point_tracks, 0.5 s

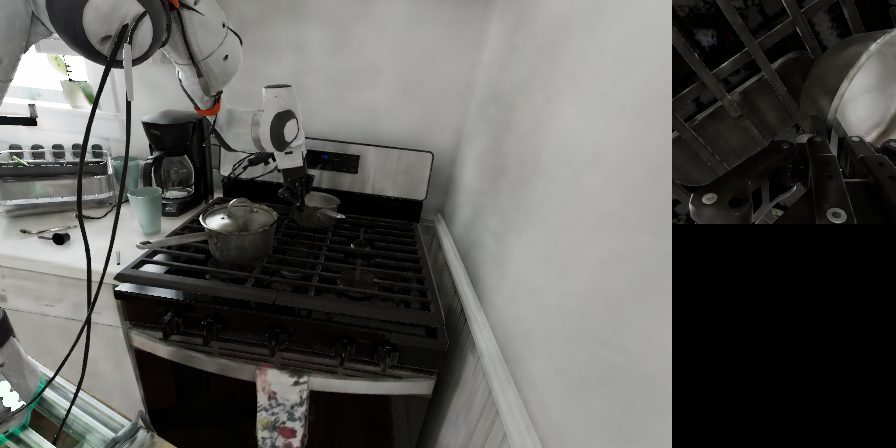R -105 -53 979, 9 79 60, 62 -52 59, 8. Camera 525, 9 -90 -42
0: (294.0, 170.6, 0.907)
1: (297.6, 208.8, 0.971)
2: (304.1, 204.1, 0.988)

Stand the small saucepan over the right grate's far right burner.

0: (320.2, 167.0, 0.903)
1: (324.6, 204.6, 0.970)
2: (329.6, 201.5, 0.979)
